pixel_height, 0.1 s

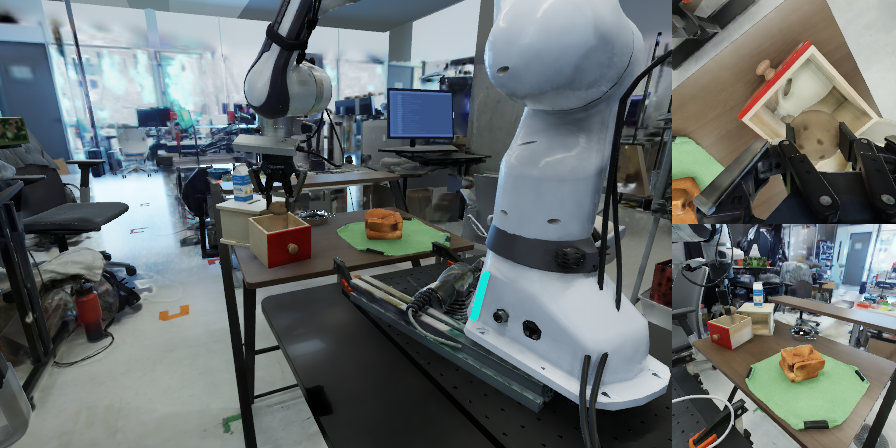R -141 217 839, -4 100 7, -98 -5 19, 45. Camera 350, 0 30 95, 100 0 0

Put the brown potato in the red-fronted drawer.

R278220095503501501460
